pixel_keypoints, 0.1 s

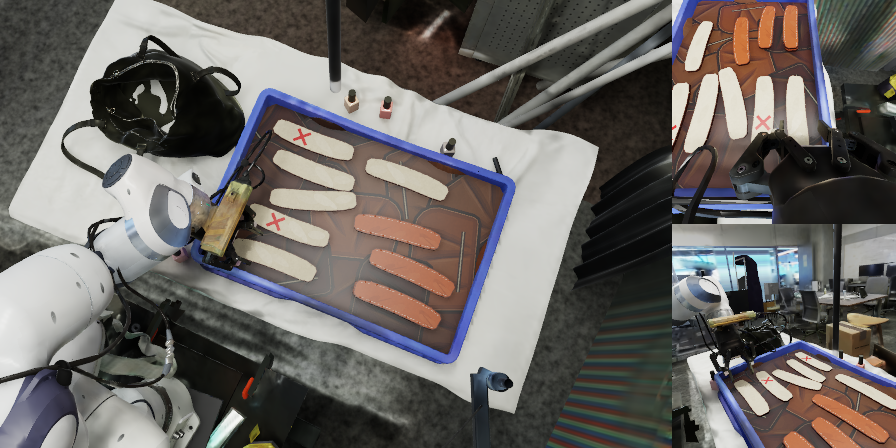R -172 48 1177, 53 39 75, -37 90 -21, 62. Camera 1272, 0 -22 -97

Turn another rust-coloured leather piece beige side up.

R378501498426507498410562498
